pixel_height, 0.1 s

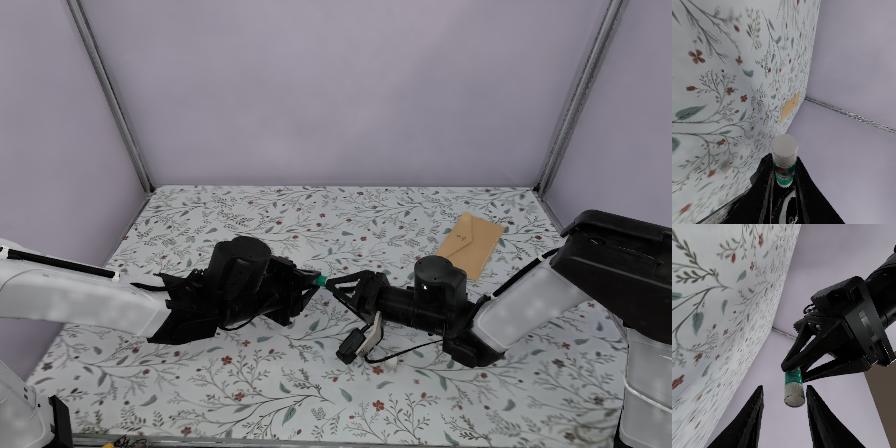R -6 520 434, -90 13 42, -28 -91 -30, 42. L -49 511 449, 64 44 63, 11 -87 48, 18. Camera 646, -1 65 76, 100 2 0

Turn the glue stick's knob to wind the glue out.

R337289129501499501501 L313282132500500501482
